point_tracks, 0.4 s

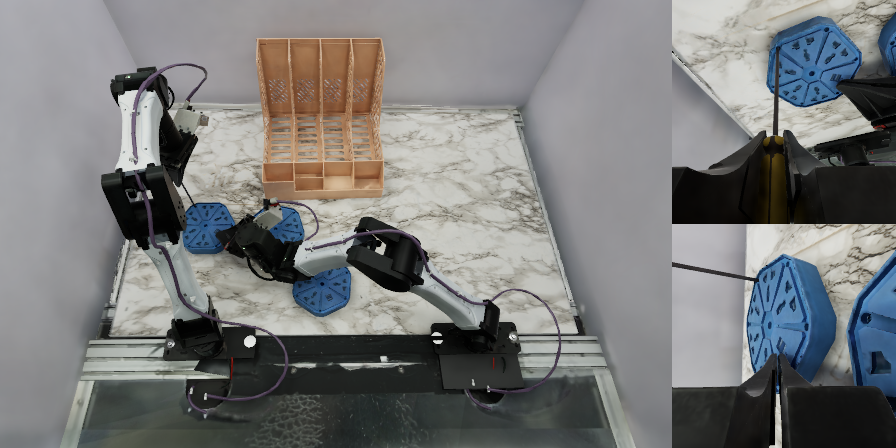R -284 26 1029, -64 -47 61, 49 36 79, 0. L -374 -108 955, 1 46 89, 95 29 -16, 17. Camera 967, 3 -48 -88
0: (247.7, 259.0, 0.956)
1: (220.6, 232.8, 1.021)
2: (226.2, 235.5, 1.037)
10: (155.2, 145.6, 0.849)
11: (182.7, 180.1, 0.952)
12: (168.7, 175.8, 0.958)

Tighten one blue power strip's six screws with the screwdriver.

0: (248.3, 259.8, 0.959)
1: (221.8, 234.2, 1.026)
2: (227.5, 236.9, 1.042)
10: (154.5, 144.2, 0.860)
11: (175.0, 181.3, 0.960)
12: (174.7, 174.5, 0.969)
